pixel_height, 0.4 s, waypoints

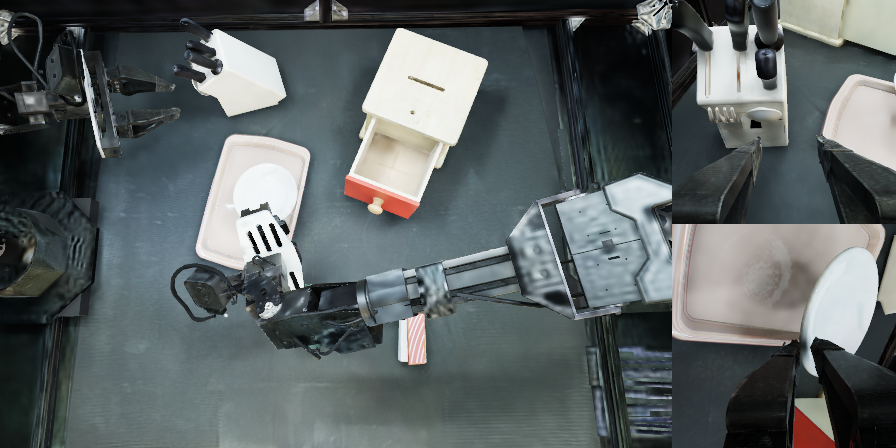R -87 631 134, -17 75 64, -27 -66 71, 6. L -247 601 321, 92 29 25, 26 2 -97, 36. Camera 701, 1 98 21, 100 -1 0

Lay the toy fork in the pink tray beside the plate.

R261204035499512504494 L170076081502497480501
